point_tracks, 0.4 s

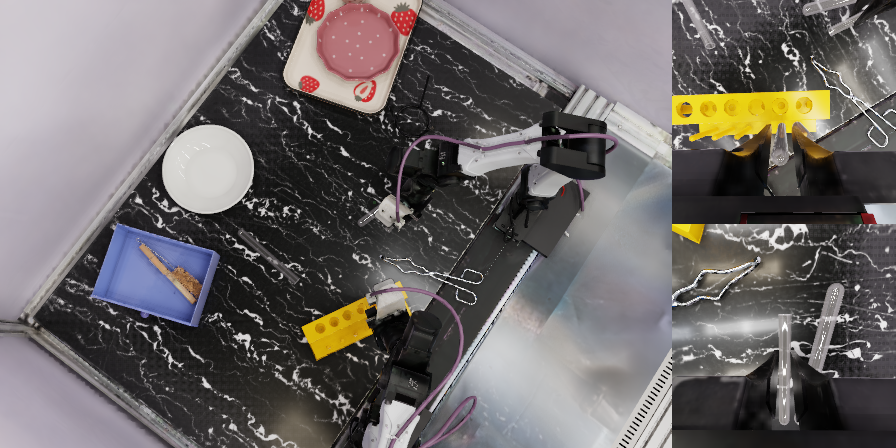R 146 -23 1498, -41 62 67, -76 -64 13, 14. L 96 185 1362, -28 -52 80, 92 -39 7, 25. Camera 1494, 0 -19 -98
0: (427.2, 178.6, 1.418)
1: (406.5, 218.7, 1.496)
2: (394.9, 209.2, 1.500)
10: (404.2, 354.1, 1.266)
11: (392.7, 309.9, 1.364)
12: (372.8, 318.6, 1.361)

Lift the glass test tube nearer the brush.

0: (427.9, 177.0, 1.405)
1: (405.0, 216.1, 1.484)
2: (396.9, 209.4, 1.487)
10: (407.3, 359.3, 1.254)
11: (395.1, 314.3, 1.352)
12: (375.2, 323.4, 1.349)
